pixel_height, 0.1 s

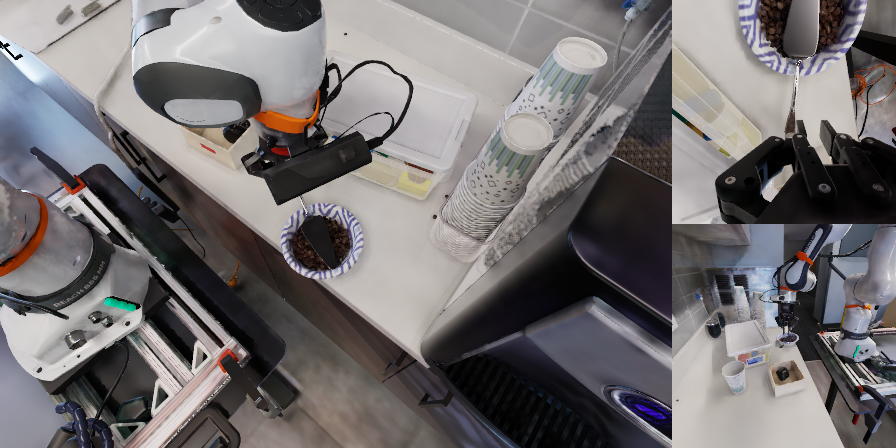R -86 505 361, -10 98 19, -87 0 -49, 22. Camera 636, -1 89 46, 100 1 0

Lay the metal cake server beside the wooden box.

R297181094497506499499
